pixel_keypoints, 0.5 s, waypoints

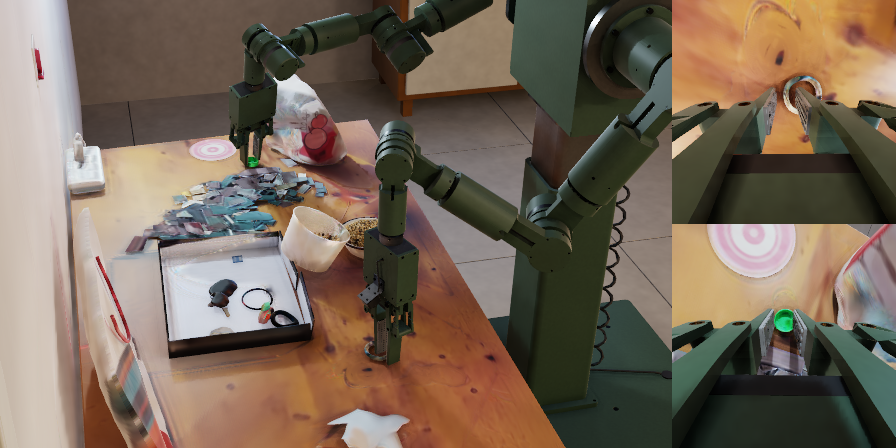R -189 -152 2358, -9 62 78, 83 -38 41, 23. L 85 208 1769, 0 86 52, -54 -44 72, 24. Camera 1106, 0 -86 -51

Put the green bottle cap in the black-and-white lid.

R417341500408401501422393499 L552600502544680500558698502
